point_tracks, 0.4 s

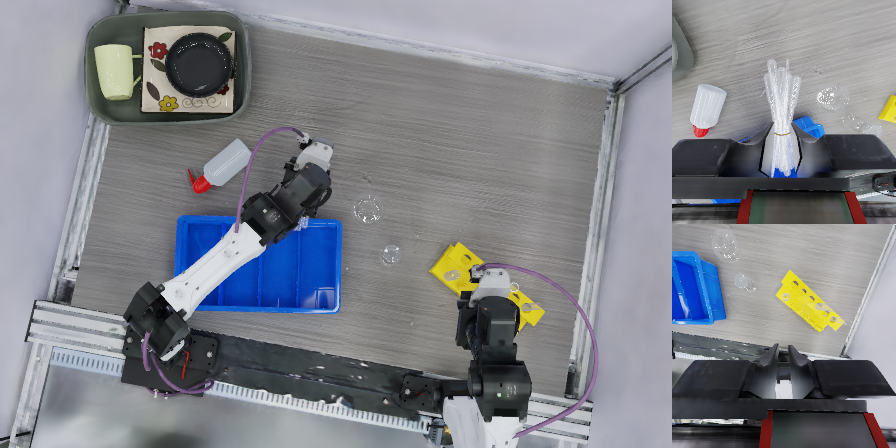R 243 167 1247, 0 -42 91, 100 2 1, 16. L -60 -69 1389, 22 -42 88, 93 37 -6, 23. Camera 1526, 1 -12 -99
0: (482.4, 354.9, 1.138)
1: (459.8, 315.5, 1.246)
2: (479.4, 315.8, 1.247)
10: (289.9, 214.0, 1.283)
11: (316.4, 193.7, 1.388)
12: (296.6, 185.8, 1.390)

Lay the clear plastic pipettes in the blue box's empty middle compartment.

0: (482.4, 354.9, 1.138)
1: (459.5, 315.6, 1.246)
2: (479.3, 315.8, 1.247)
10: (279.2, 248.6, 1.270)
11: (294.0, 219.2, 1.375)
12: (284.1, 217.7, 1.376)
